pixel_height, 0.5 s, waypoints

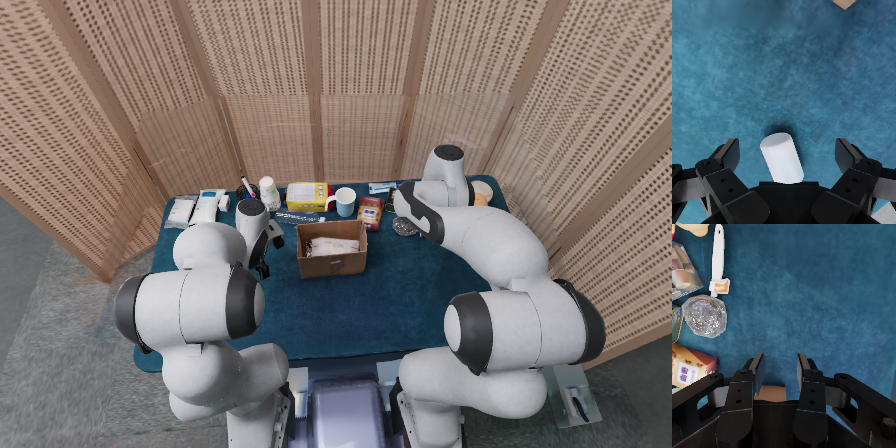R 259 958 629, 0 100 0, 9 0 -100, 30. L -277 1090 569, -16 99 -1, 57 8 -82, 85. Camera 1224, -1 83 56, 100 1 0

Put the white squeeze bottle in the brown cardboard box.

R424228266500500500499 L230286084503469483501
